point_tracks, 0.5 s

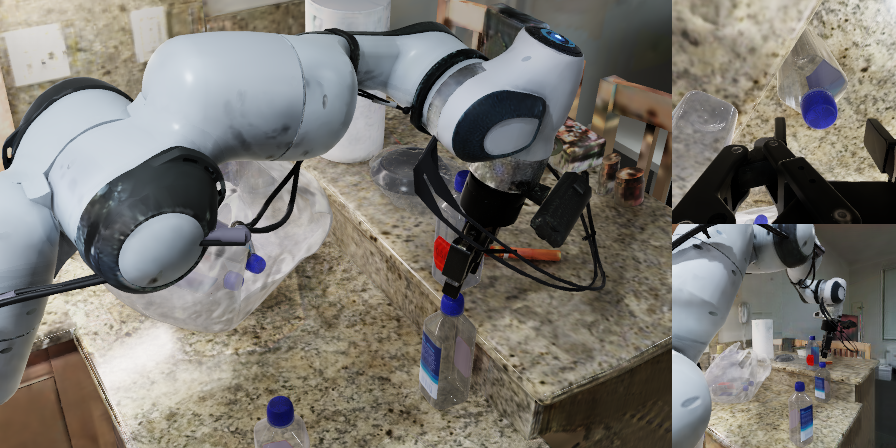R 164 71 1095, -20 77 61, -51 45 -73, 61. Camera 886, 0 -83 -56
0: (489.3, 206.5, 1.022)
1: (473.0, 263.0, 1.125)
2: (448.6, 293.9, 1.066)

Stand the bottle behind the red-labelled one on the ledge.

0: (483.2, 224.4, 1.039)
1: (467.5, 278.8, 1.141)
2: (443.3, 309.7, 1.082)
